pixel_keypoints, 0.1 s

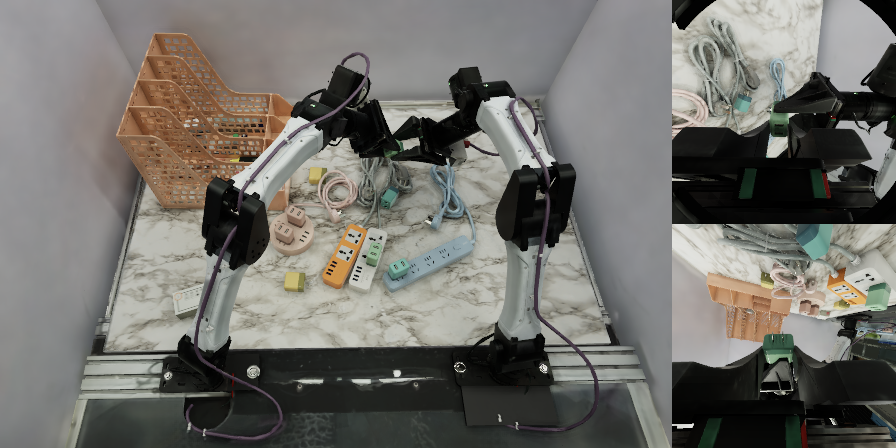R 138 -169 967, -69 30 65, 12 94 -31, 41. L 118 -170 958, 67 -1 74, 70 -32 -64, 27. Camera 948, 0 -50 -87

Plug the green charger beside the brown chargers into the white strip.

R607352500558365503564411497 L519376500556384509549390491
